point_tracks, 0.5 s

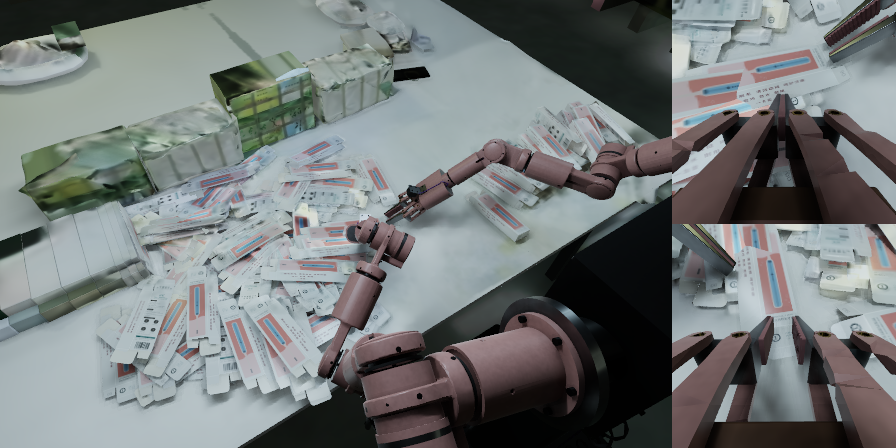R 157 -20 1245, -72 49 49, -8 -77 64, 21. L 73 39 1180, 3 8 100, 100 6 -4, 0. Camera 962, 0 -64 -77
0: (425.2, 195.2, 1.185)
1: (392.1, 222.4, 1.232)
2: (389.8, 211.7, 1.258)
10: (364.3, 235.8, 1.061)
11: (366.6, 238.4, 1.180)
12: (359.3, 237.9, 1.181)

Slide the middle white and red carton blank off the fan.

0: (436.3, 193.6, 1.192)
1: (402.8, 220.4, 1.239)
2: (400.4, 209.9, 1.265)
10: (364.2, 235.8, 1.061)
11: (366.6, 238.3, 1.180)
12: (359.2, 237.9, 1.181)
